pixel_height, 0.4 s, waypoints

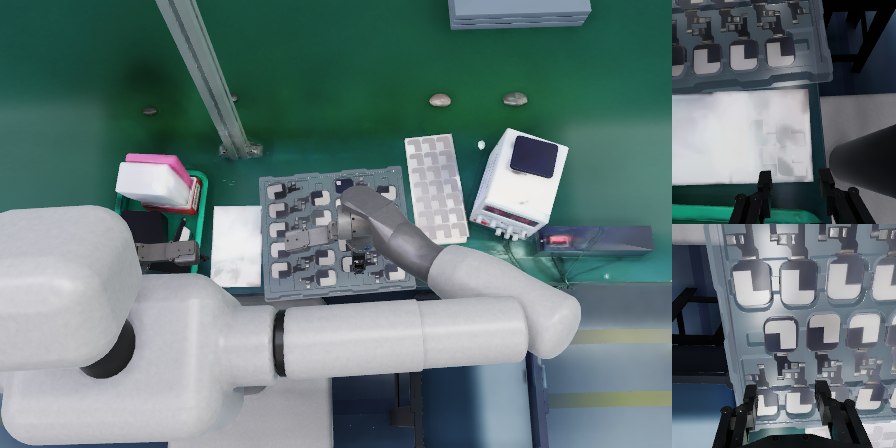R 35 1138 257, 0 100 1, -9 -1 100, 47. L -286 1148 229, 61 79 3, 4 0 -100, 38. Camera 1243, -1 96 27, 100 1 0

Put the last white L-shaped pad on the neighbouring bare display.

R357252114498500500503 L202269100500500499502
